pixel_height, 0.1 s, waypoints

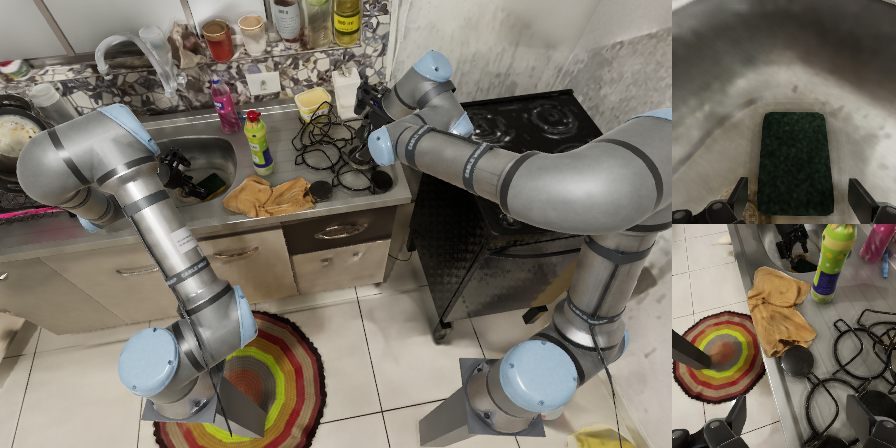R 38 788 749, -53 85 7, 14 0 99, 87. L -503 1112 879, 38 84 38, 70 0 -71, 87. Camera 1159, -1 84 54, 100 2 0

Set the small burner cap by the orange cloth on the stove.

R355148371499500500501 L184176150500500500499
